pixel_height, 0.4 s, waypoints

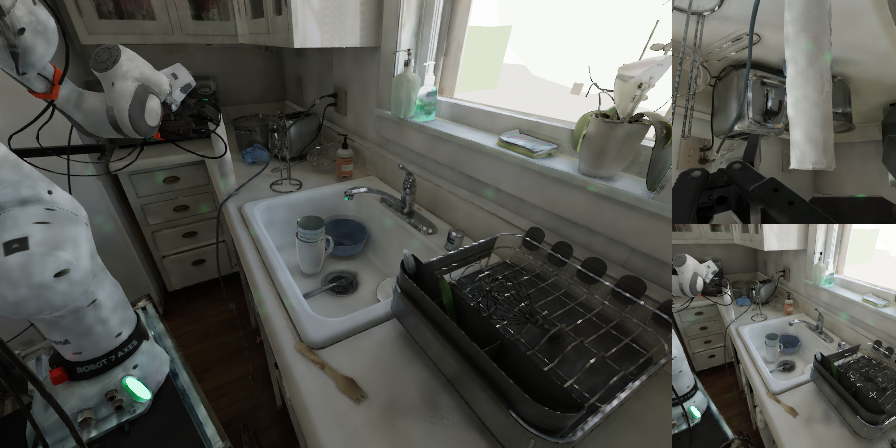R -410 233 947, 15 57 81, -99 2 17, 88. Camera 501, 0 54 84, 100 0 0

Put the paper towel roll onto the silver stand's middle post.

R217123256500499502496
